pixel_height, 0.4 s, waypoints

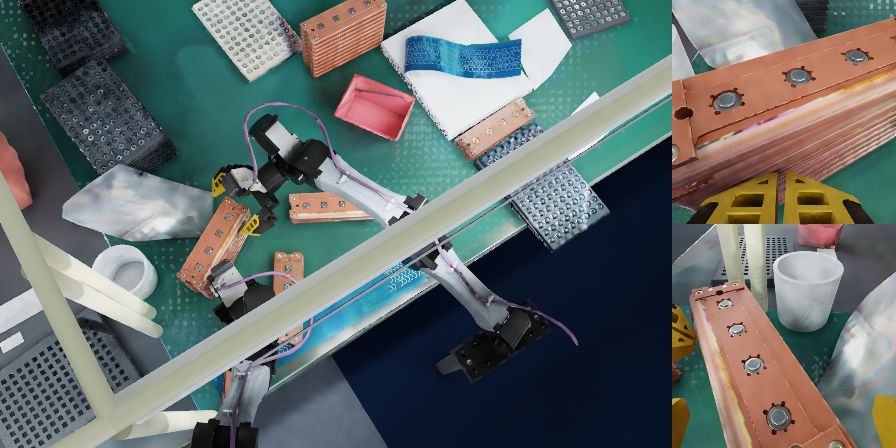R -213 1208 398, -77 33 -55, -59 -2 81, 92. L -231 1250 269, -55 43 72, 80 2 60, 0. Camera 1349, 0 96 29, 100 0 0

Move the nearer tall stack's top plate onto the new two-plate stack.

R231214119496500498501
